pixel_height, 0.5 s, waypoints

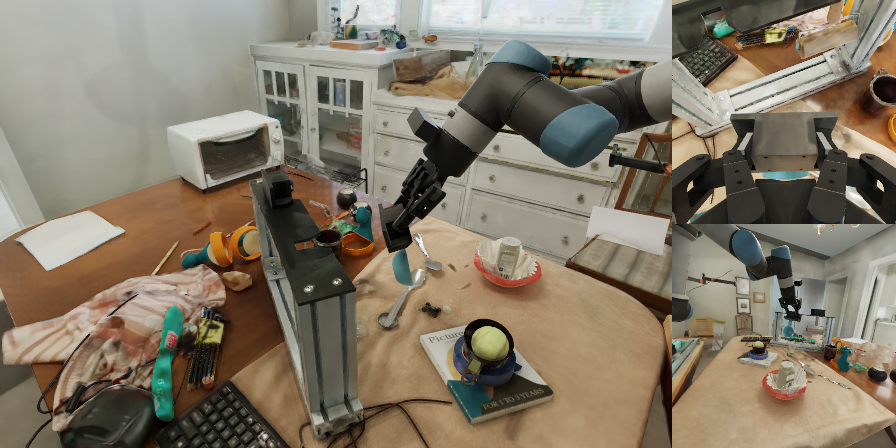R 103 324 567, -54 84 -1, 5 4 100, 51. Camera 594, -1 52 86, 100 3 0

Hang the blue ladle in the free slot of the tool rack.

R384207313500455535460
